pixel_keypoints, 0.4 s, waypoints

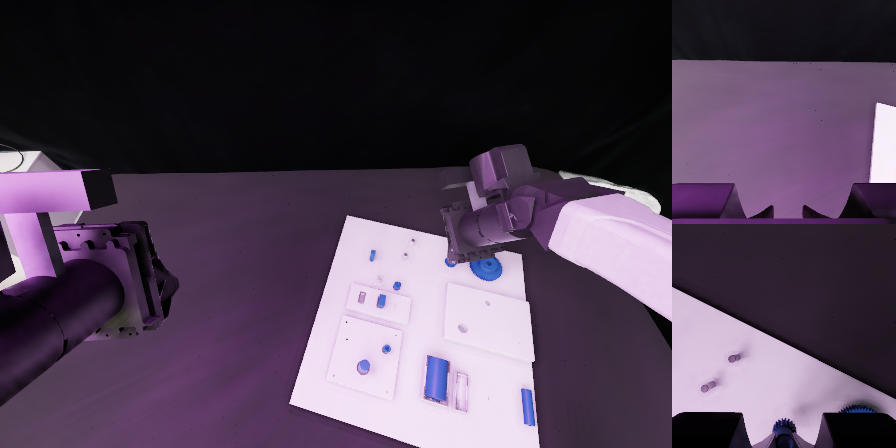R 228 67 541, -8 18 98, 98 -16 11, 13. L -205 74 328, -4 -26 96, 100 -4 3, 25. Camera 547, 0 -54 -84

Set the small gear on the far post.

R632517512592528511602525509 L237708501343593500308596501
